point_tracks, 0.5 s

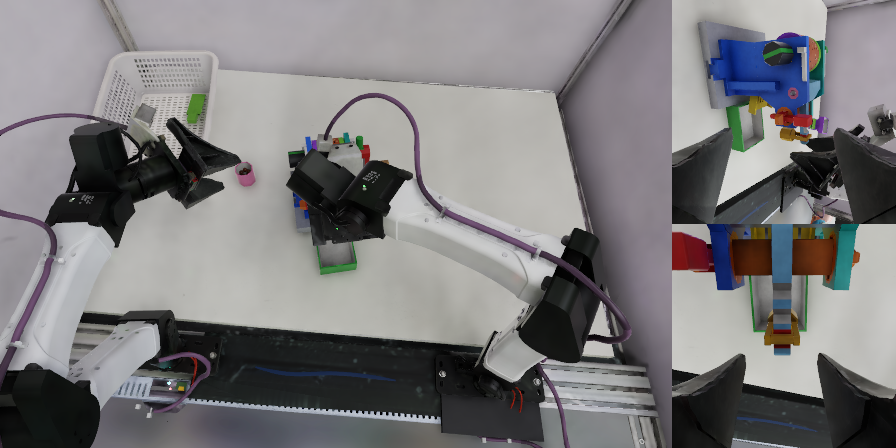R 10 12 744, -8 -3 100, 99 -12 8, 61. L -197 -92 717, 63 -41 66, 51 -42 -75, 84. Camera 829, 1 -46 -89
0: (348.9, 234.7, 0.625)
1: (319.2, 233.6, 0.741)
2: (363.2, 228.1, 0.747)
10: (160.4, 196.6, 0.637)
11: (232.7, 155.0, 0.678)
12: (214.3, 185.8, 0.756)

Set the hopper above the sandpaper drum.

0: (349.4, 235.2, 0.595)
1: (318.5, 233.8, 0.711)
2: (364.5, 228.1, 0.717)
10: (160.5, 196.6, 0.638)
11: (232.9, 154.8, 0.677)
12: (214.3, 186.1, 0.756)
